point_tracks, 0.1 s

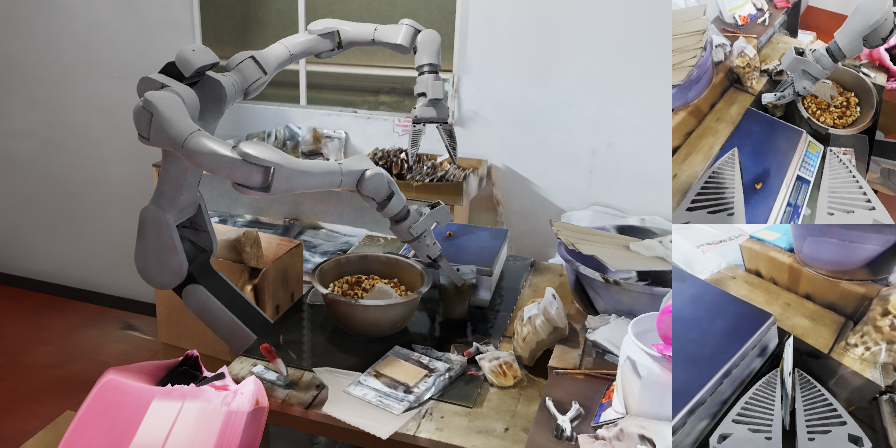R 309 139 1820, 63 68 39, 21 34 -92, 16. L 266 -171 1947, 3 99 -16, -100 2 -7, 109. Camera 871, 0 -94 -34
0: (430.0, 247.5, 1.773)
1: (454.5, 275.9, 1.836)
2: (459.6, 281.6, 1.803)
10: (431.2, 119.0, 1.967)
11: (410.0, 161.6, 1.943)
12: (456.8, 160.9, 1.952)

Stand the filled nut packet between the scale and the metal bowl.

0: (429.8, 247.5, 1.774)
1: (454.8, 276.2, 1.834)
2: (459.3, 281.1, 1.806)
10: (431.1, 119.0, 1.967)
11: (409.8, 161.7, 1.943)
12: (456.9, 161.0, 1.952)
